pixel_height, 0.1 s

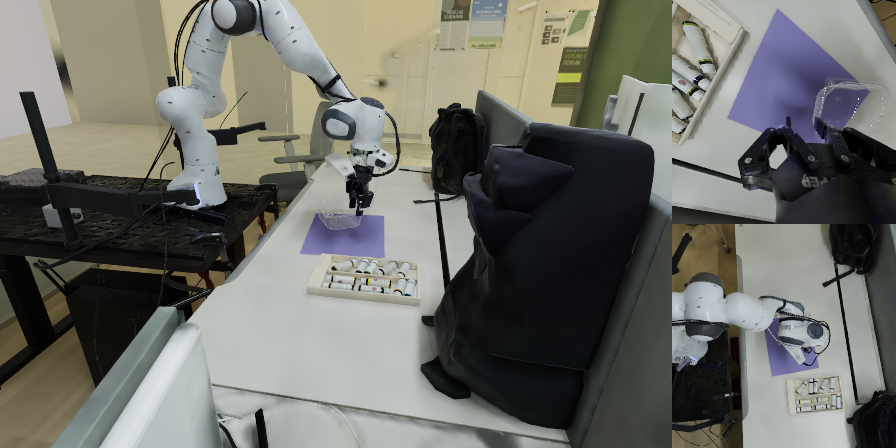R 64 466 1159, -11 98 14, -41 -17 89, 42. Camera 570, 0 41 91, 100 0 0

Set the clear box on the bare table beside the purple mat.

R356205109502505497499
